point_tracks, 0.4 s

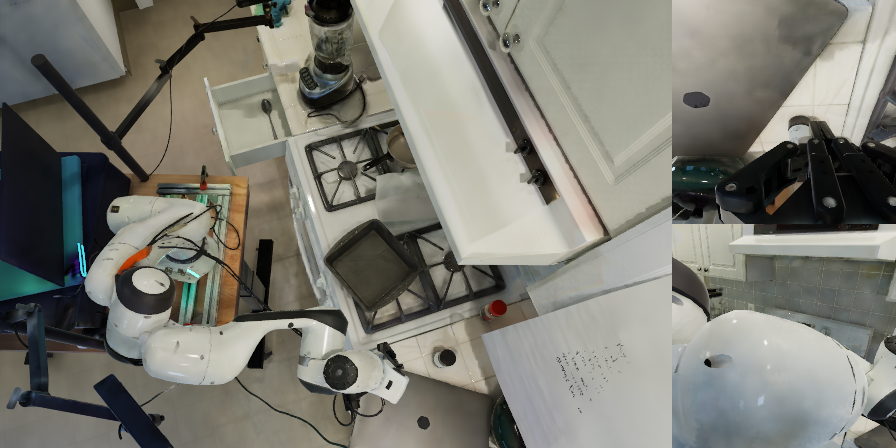R 164 377 1215, 45 23 86, -22 -91 36, 0. Camera 1404, 0 -34 -94
0: (381.6, 369.1, 1.112)
1: (399.6, 371.3, 1.211)
2: (397.5, 363.4, 1.219)

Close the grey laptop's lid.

0: (393.8, 400.9, 1.111)
1: (413.9, 401.7, 1.205)
2: (412.4, 393.6, 1.213)
